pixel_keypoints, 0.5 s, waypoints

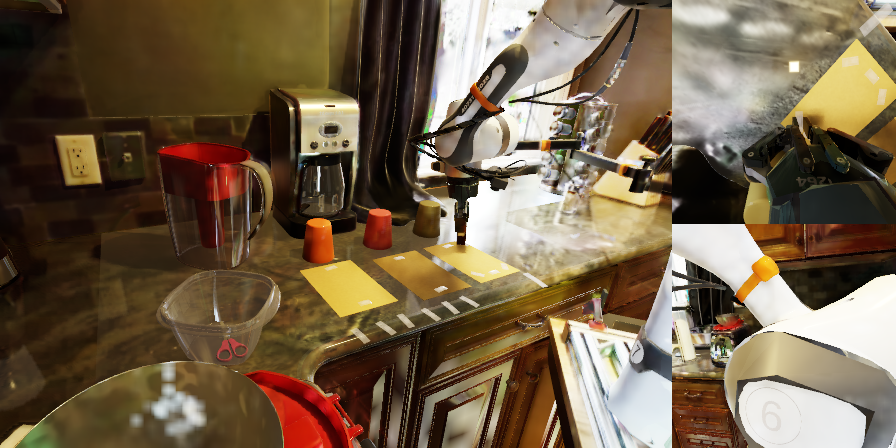R 324 37 994, 9 94 33, -34 34 -88, 13. Camera 416, 4 -93 -37

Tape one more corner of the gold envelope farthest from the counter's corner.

R625453499625514507624525491
